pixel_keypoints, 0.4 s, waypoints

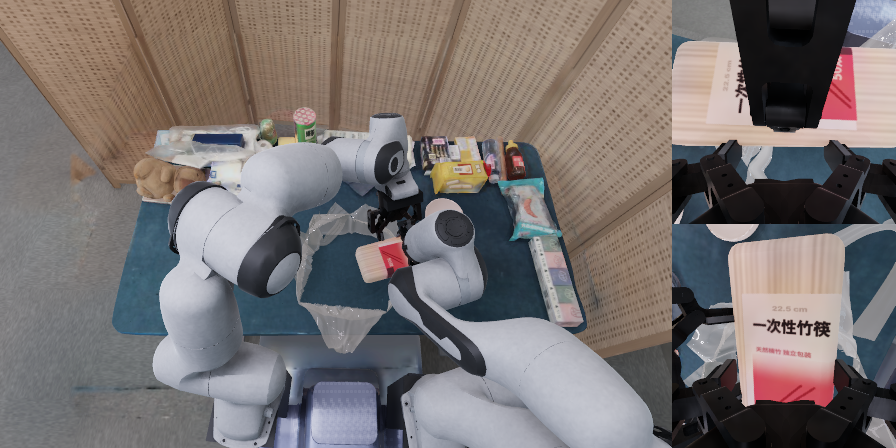R 178 73 1010, -9 20 98, 25 95 -17, 85. L 161 31 1057, 15 84 53, -95 27 -16, 75. Camera 1160, 2 -46 -89

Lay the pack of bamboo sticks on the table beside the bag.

R619516511586505504607553513 L576463497570533493599502506
